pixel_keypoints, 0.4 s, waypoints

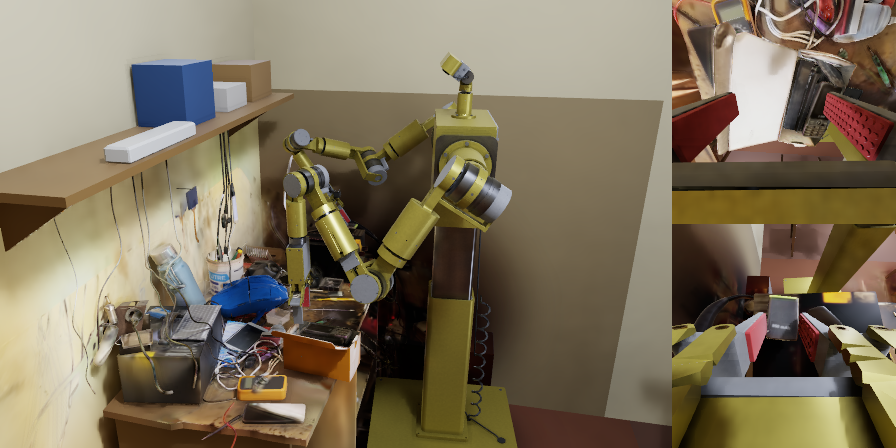R 34 -10 2210, 57 81 17, -21 34 -92, 37. L -87 234 1526, 4 95 32, 14 -32 94, 83. Camera 928, 0 -94 -34

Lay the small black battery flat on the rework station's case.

R491463502509498500507505504 L464571500470622500463649500
